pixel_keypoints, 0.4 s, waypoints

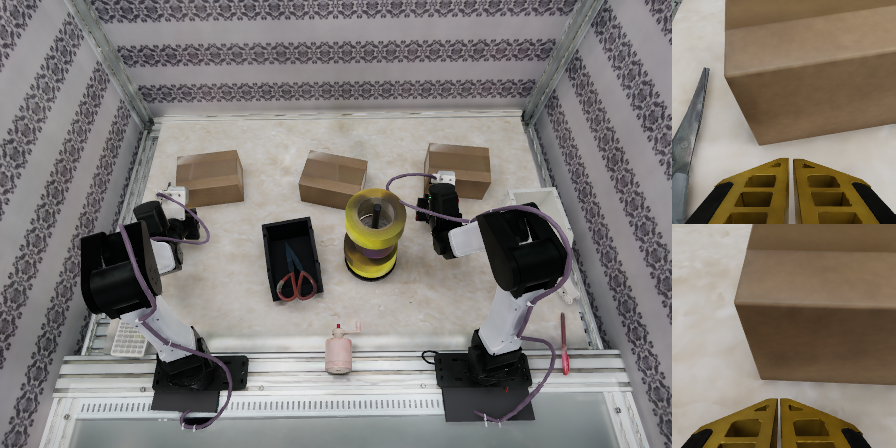R 253 -69 1092, 6 -47 88, 100 6 -4, 0. L -381 -32 1074, 0 -48 88, 100 2 0, 0. Camera 961, -1 -49 -87

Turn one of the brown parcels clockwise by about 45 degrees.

R589455536587429532595432530 L327489529353460526346459527
